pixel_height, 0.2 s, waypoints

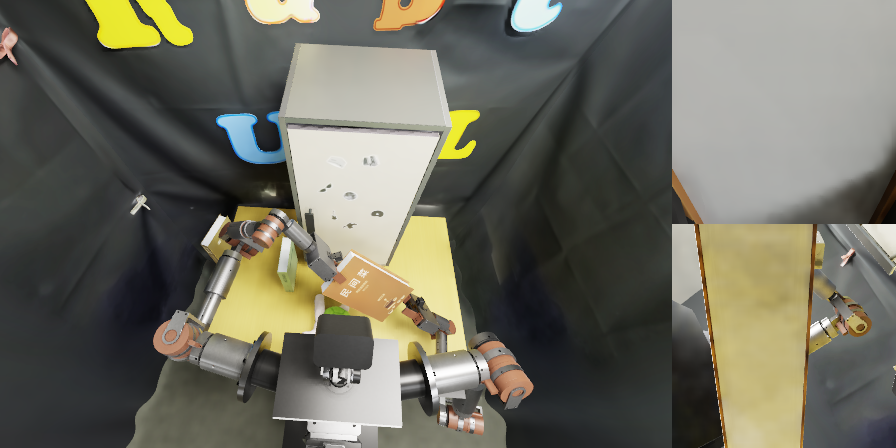R 258 1043 289, -79 -58 18, -18 50 85, 72. L 27 881 336, 61 73 -31, 17 -50 -85, 39. Camera 1396, 2 86 51, 100 -2 0

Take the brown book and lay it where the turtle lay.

R401303364501500499494 L339275515500500500496
